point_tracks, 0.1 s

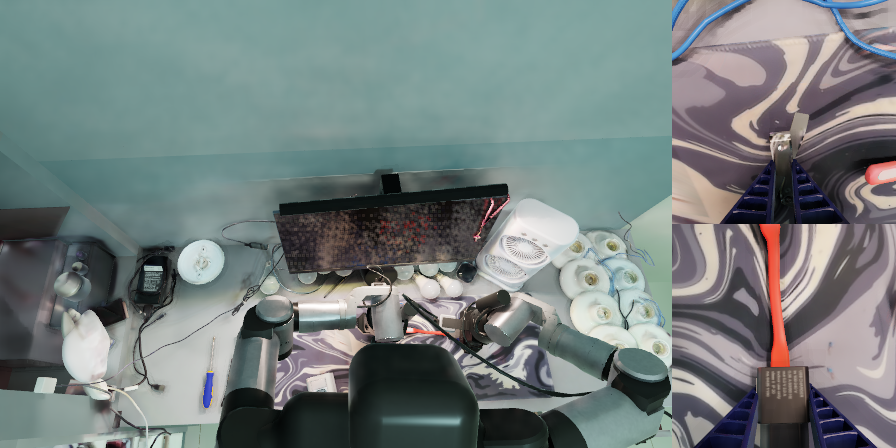R 346 316 1227, -27 36 89, 14 -90 41, 37. L 122 306 1239, 2 32 95, 100 1 -3, 15. Camera 1274, -2 -41 -91
0: (479.2, 327.5, 1.119)
1: (455.2, 343.3, 1.215)
2: (455.7, 323.5, 1.238)
10: (380.9, 324.9, 1.125)
11: (383.6, 329.0, 1.238)
12: (371.6, 328.8, 1.239)

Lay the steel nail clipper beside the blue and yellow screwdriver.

0: (479.3, 327.5, 1.119)
1: (455.4, 336.9, 1.223)
2: (455.5, 329.9, 1.231)
10: (381.0, 324.6, 1.120)
11: (381.1, 328.7, 1.234)
12: (374.3, 328.6, 1.234)
